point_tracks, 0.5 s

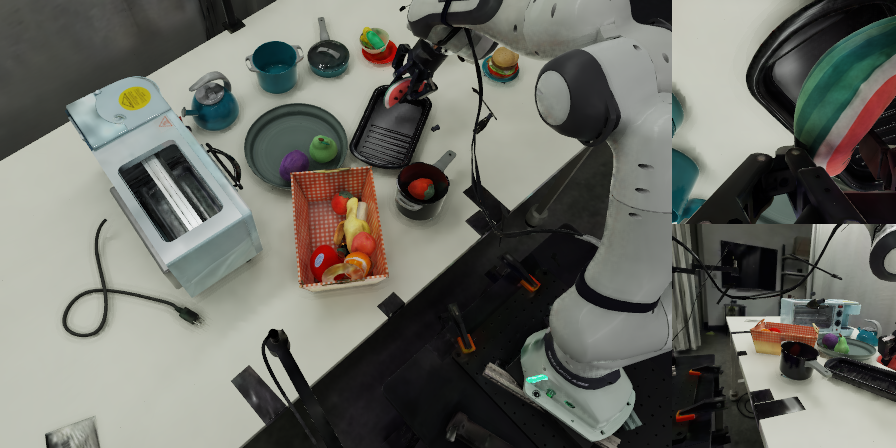R 152 -319 1248, -43 46 78, 48 85 -23, 44. Camera 1059, -1 -45 -89
0: (426.8, 56.6, 1.154)
1: (392.0, 81.5, 1.255)
2: (405.5, 102.4, 1.240)

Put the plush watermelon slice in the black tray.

0: (417.8, 69.5, 1.181)
1: (388.6, 99.1, 1.277)
2: (393.6, 107.0, 1.271)
